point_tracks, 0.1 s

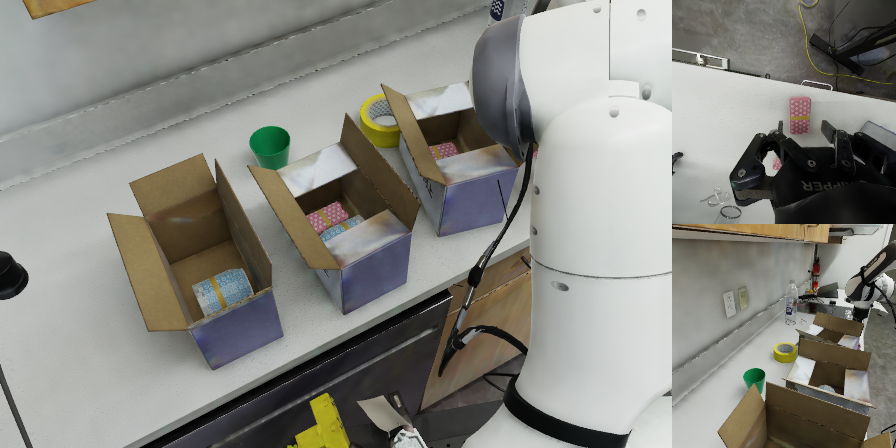R 445 -117 1063, 4 58 81, -78 52 -34, 69. Camera 1060, -4 -59 -81
0: (602.2, 110.8, 0.966)
1: (595.5, 147.8, 1.078)
2: (564.4, 171.7, 1.048)

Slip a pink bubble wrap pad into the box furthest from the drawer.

0: (601.5, 112.7, 0.966)
1: (595.0, 149.6, 1.078)
2: (564.2, 173.7, 1.048)
